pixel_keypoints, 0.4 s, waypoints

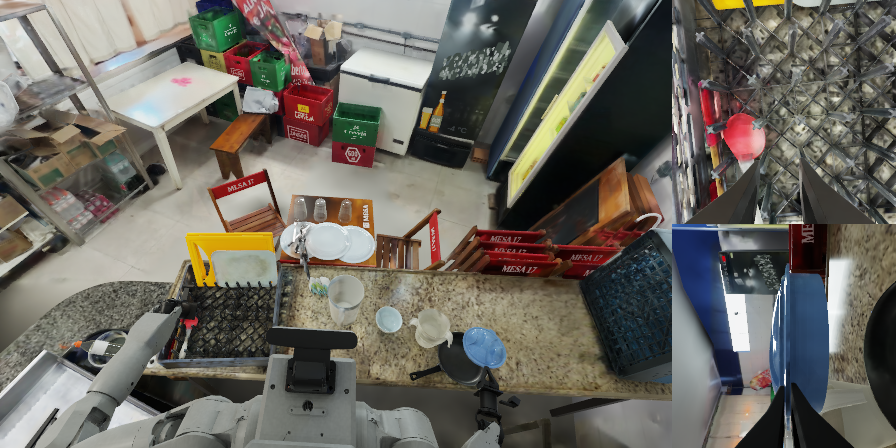R 581 562 1156, 29 -68 67, -5 69 72, 5. L -621 378 1305, -1 29 96, 100 8 -2, 27. Camera 1439, 3 -64 -77

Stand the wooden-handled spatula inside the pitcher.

R651768500650716504648718497 L329622523349625522335625517
